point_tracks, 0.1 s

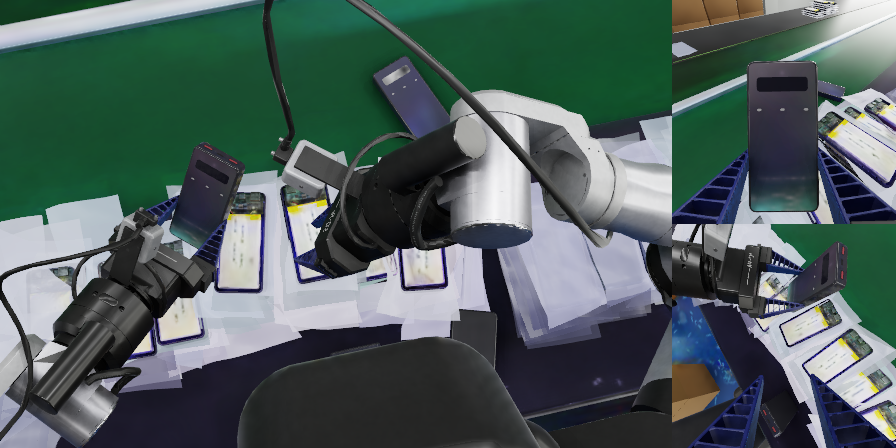R -30 18 882, -61 20 76, 36 -79 50, 49. L -172 -14 998, 47 -70 54, 87 48 -14, 65. Camera 1152, 0 -21 -98
0: (379.6, 217.9, 0.791)
1: (297.4, 265.6, 0.865)
2: (320.6, 216.3, 0.900)
10: (142.6, 282.9, 0.933)
11: (228.4, 228.9, 0.992)
12: (171.6, 196.9, 1.004)

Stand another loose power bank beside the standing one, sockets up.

0: (363.5, 185.5, 0.780)
1: (269.6, 230.0, 0.844)
2: (300.9, 188.9, 0.886)
10: (160.8, 319.9, 0.918)
11: (235.2, 248.3, 0.957)
12: (205.1, 229.5, 0.962)
